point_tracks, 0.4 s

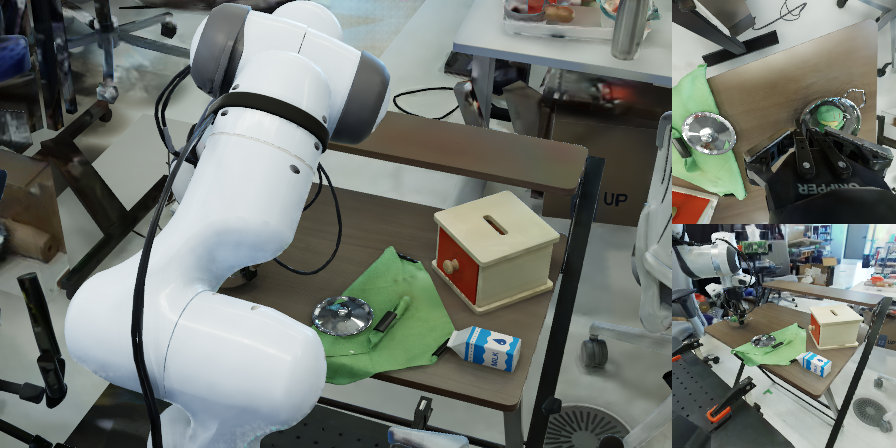R -144 78 1755, 0 80 60, -80 -36 48, 8. Camera 1129, 0 -81 -59
0: (244.7, 212.9, 1.683)
1: (255.0, 274.6, 1.749)
2: (242.3, 268.1, 1.762)

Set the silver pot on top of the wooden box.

0: (243.9, 197.5, 1.659)
1: (252.4, 260.4, 1.725)
2: (243.1, 255.8, 1.735)
